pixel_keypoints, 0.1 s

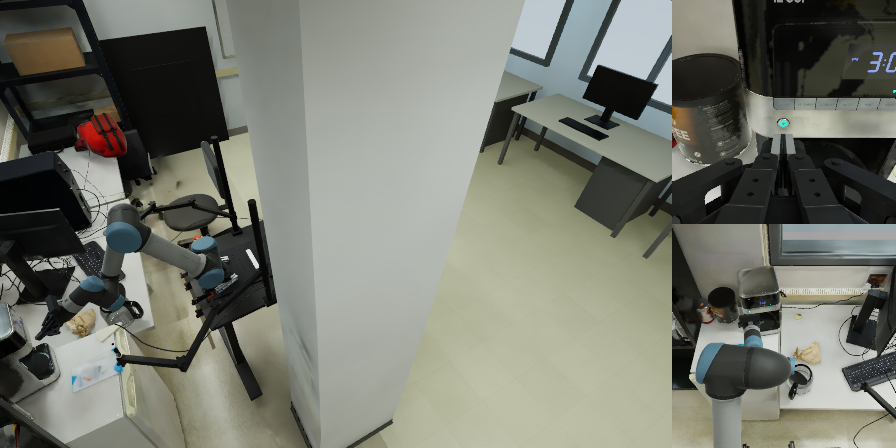R -1200 453 1515, -68 72 -12, -64 -51 57, 1. Camera 1740, 0 -74 -67

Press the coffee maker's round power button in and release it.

R229634500207668502206665498
